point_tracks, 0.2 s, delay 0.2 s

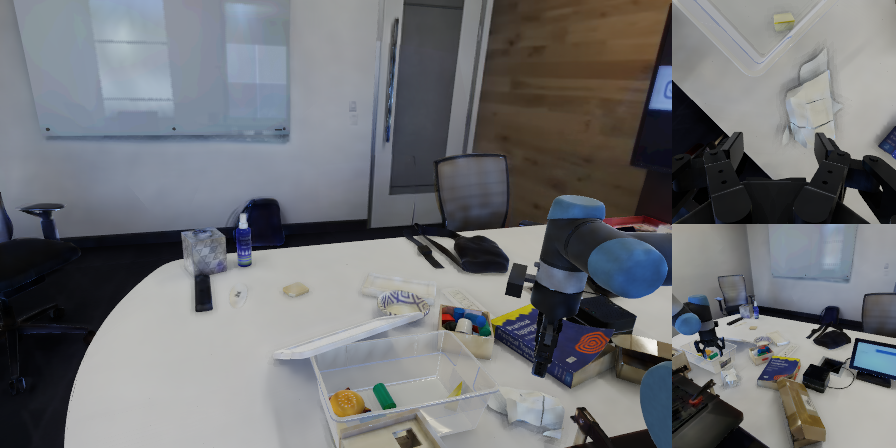R 374 246 760, -4 94 34, 47 -28 84, 64. Camera 661, 4 -94 -34
0: (554.5, 300.8, 0.719)
1: (539.0, 371.6, 0.725)
2: (541.7, 346.2, 0.794)

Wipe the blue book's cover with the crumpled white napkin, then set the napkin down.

done
